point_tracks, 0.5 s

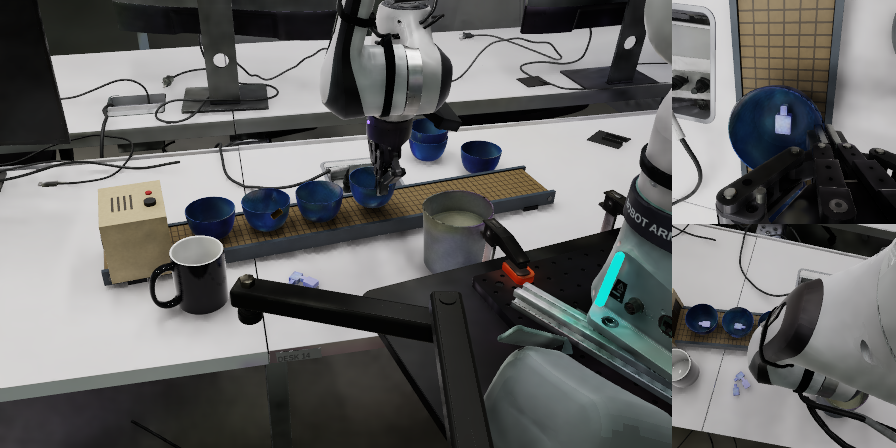R 81 -64 1152, -5 74 67, 30 65 -70, 4. Camera 667, 0 -84 -54
0: (388.4, 131.7, 1.072)
1: (379.1, 184.0, 1.160)
2: (383.8, 192.1, 1.143)

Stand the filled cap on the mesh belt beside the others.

0: (385.8, 138.8, 1.086)
1: (377.1, 190.4, 1.174)
2: (380.9, 197.3, 1.160)
